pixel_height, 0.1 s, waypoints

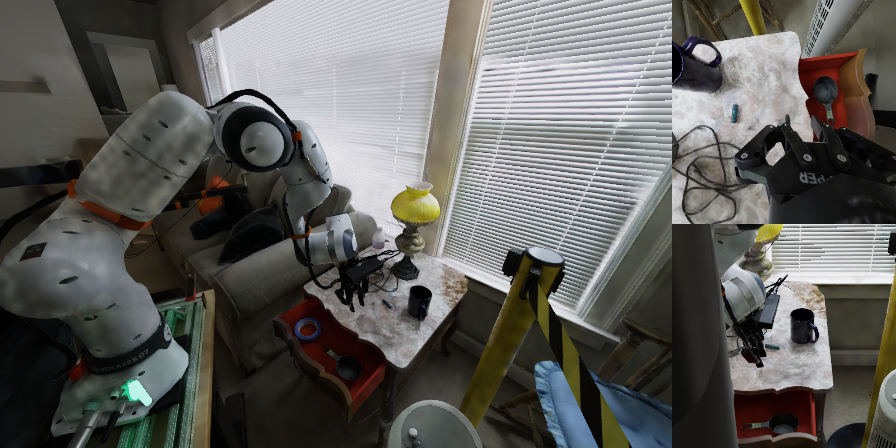R 75 650 633, 22 95 -21, -81 6 -58, 43. Camera 744, 0 45 89, 100 0 0

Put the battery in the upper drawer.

R367300087509504510499
